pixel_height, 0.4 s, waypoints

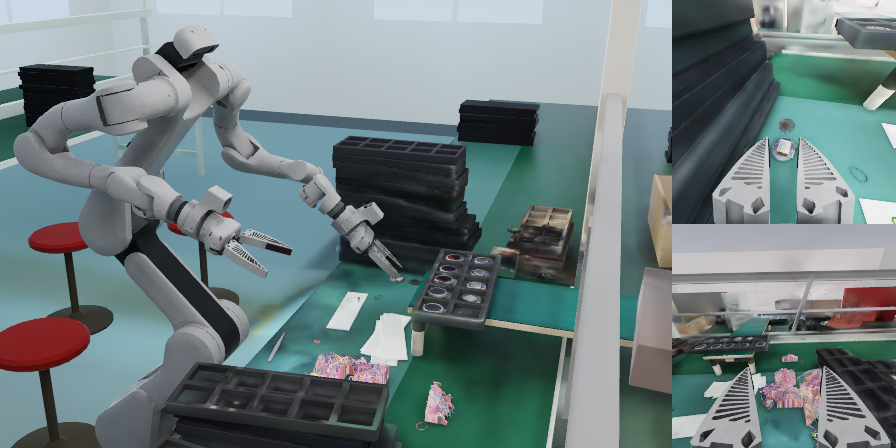R -133 629 1485, 88 35 -33, -35 1 -94, 119. L 177 870 1987, 70 71 -12, -17 0 -99, 51. Camera 903, 0 34 94, 100 0 0

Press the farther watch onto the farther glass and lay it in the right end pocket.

L395274019500500500502
